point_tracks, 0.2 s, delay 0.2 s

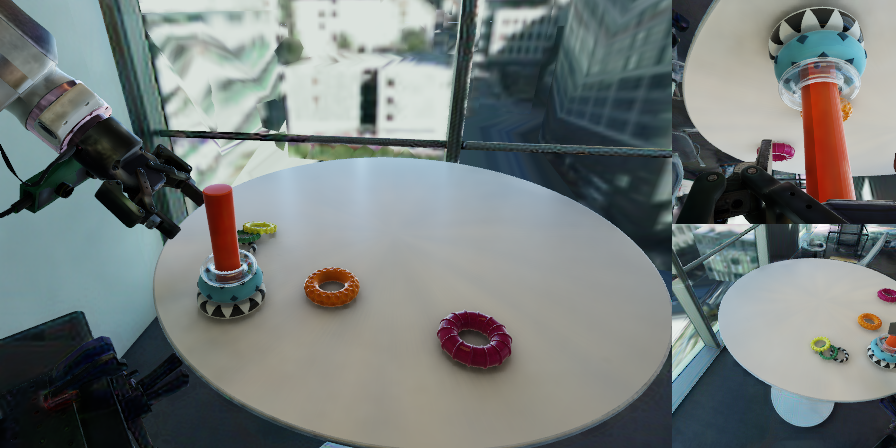R -206 -8 580, 70 66 28, 13 -51 85, 88. Camera 415, -2 -88 -48
0: (120.6, 159.4, 0.546)
1: (174.2, 238.7, 0.534)
2: (207.2, 200.8, 0.626)

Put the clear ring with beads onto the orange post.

done
